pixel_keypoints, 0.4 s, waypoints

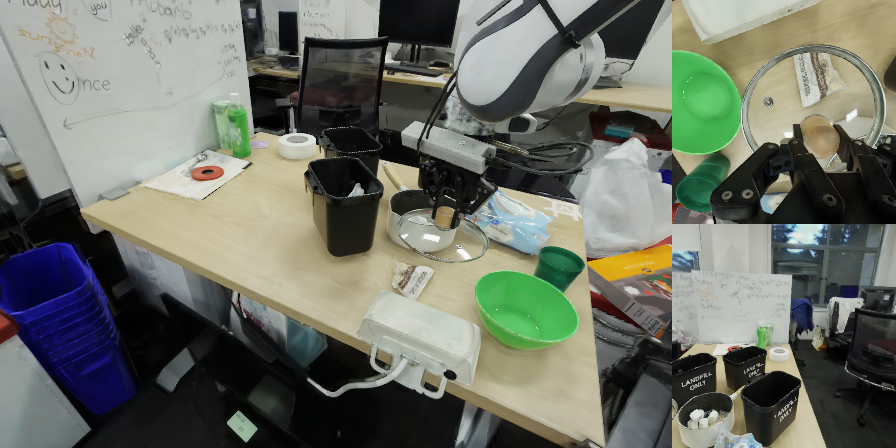R 201 -12 628, -4 82 57, -68 -44 59, 37. Camera 484, 2 -83 -56

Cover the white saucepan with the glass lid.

R607368667600452667592447630
